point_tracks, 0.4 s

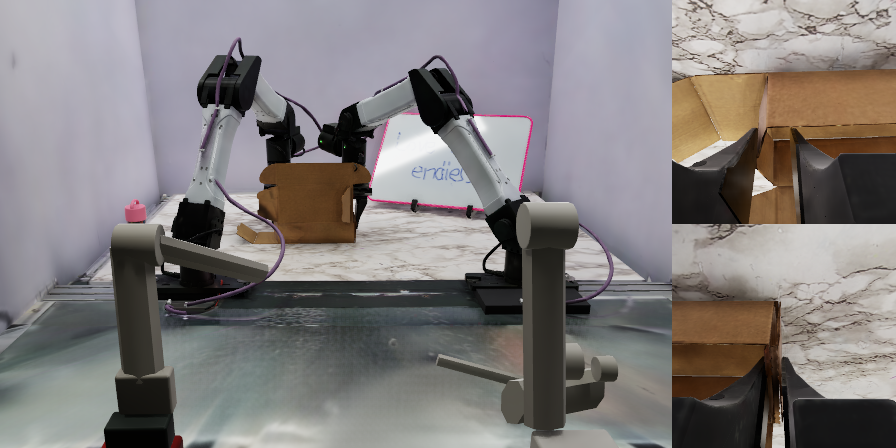R 41 -7 1478, -2 88 47, 100 0 3, 8. L -132 -8 1479, 2 95 32, 100 -3 0, 26. Camera 461, 0 -96 -29
0: (354.7, 175.2, 1.422)
1: (347.4, 221.1, 1.478)
2: (359.0, 221.1, 1.478)
10: (278.3, 172.1, 1.441)
11: (290.5, 220.5, 1.479)
12: (271.5, 221.0, 1.479)

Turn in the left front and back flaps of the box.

0: (353.8, 177.3, 1.422)
1: (348.2, 223.1, 1.478)
2: (356.5, 223.1, 1.479)
10: (278.7, 177.0, 1.435)
11: (289.2, 226.2, 1.469)
12: (271.2, 226.4, 1.468)
